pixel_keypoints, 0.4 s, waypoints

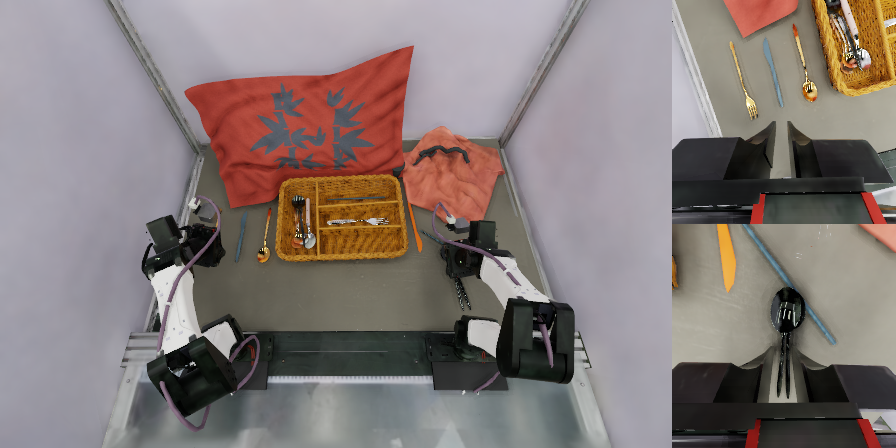R 348 133 997, -7 5 100, 98 -18 8, 28. L -323 72 927, 21 -23 95, 96 20 -17, 18. Camera 963, -4 -50 -86

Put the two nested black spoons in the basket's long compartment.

R636571505608566505626561504 L357561499389541501378538499
